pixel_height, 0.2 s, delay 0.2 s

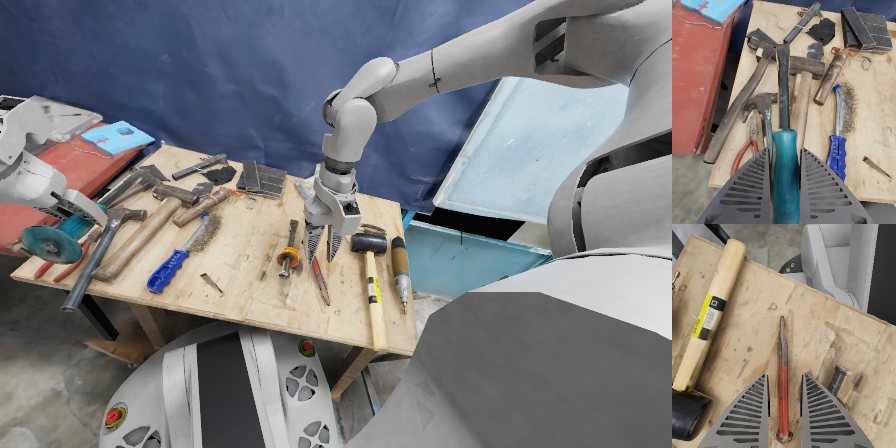R 80 511 412, 4 99 -13, -94 0 -35, 42. L -376 445 370, 8 92 37, 100 -8 0, 39. Base. Head -27 47. Camera 577, 16 68 72, 97 -23 0

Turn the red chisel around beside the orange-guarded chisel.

R320261059500500500502 L086218132500500500461 B500500500
